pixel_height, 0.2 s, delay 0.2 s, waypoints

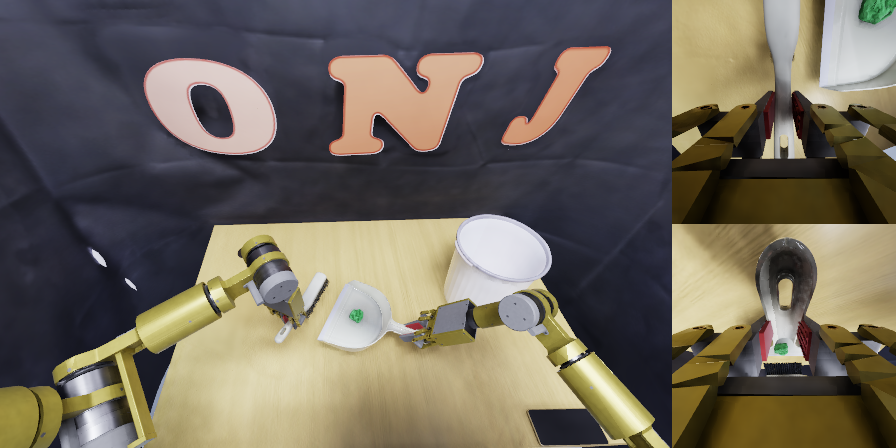R 198 816 413, -55 80 24, -41 -1 -91, 25. L -114 773 421, 6 99 14, 91 1 -42, 18. Base. Camera 912, 0 70 71, 100 0 0

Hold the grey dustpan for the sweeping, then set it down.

R408332098500500499475 L291321140500500499482 B500500500
